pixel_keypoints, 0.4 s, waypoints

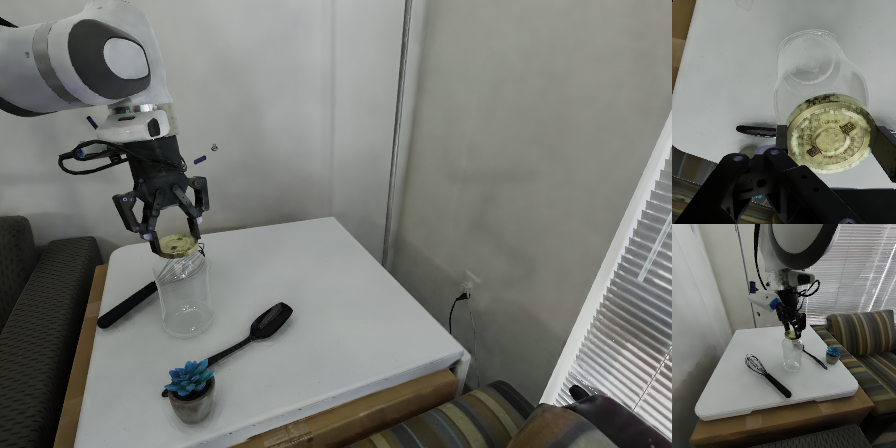R -266 30 609, 9 94 32, 65 -30 70, 64. Camera 486, 5 -90 -44

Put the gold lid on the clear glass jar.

R324419501309542485371510513
